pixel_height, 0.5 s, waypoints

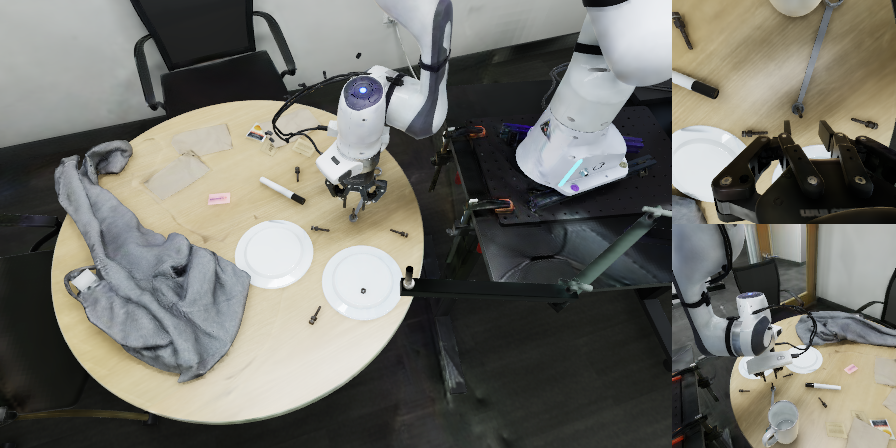R 42 847 590, -1 100 2, 99 1 -16, 41. Camera 925, 0 85 53, 100 0 0

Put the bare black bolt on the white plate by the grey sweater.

R355207052498498498499
